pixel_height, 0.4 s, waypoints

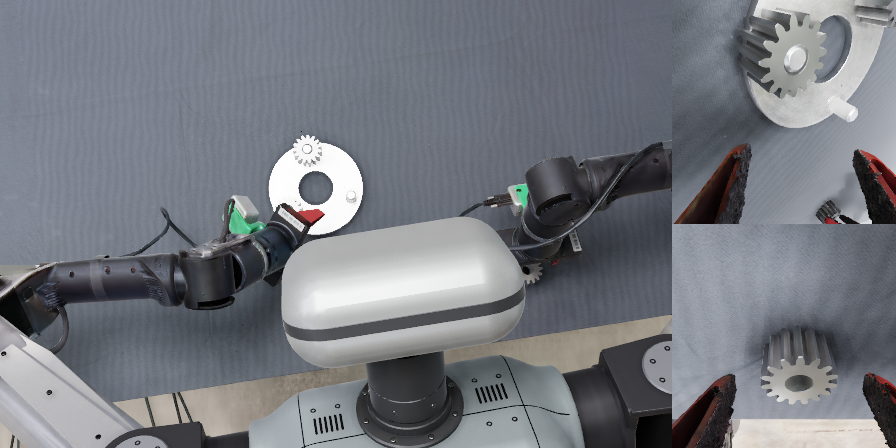R 272 1274 154, 5 97 -26, 99 -1 15, 64. L -38 1252 198, 48 79 38, 44 -59 68, 55. Camera 1314, 0 99 17, 100 0 0

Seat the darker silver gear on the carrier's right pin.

R527268025500500501498 L309233062
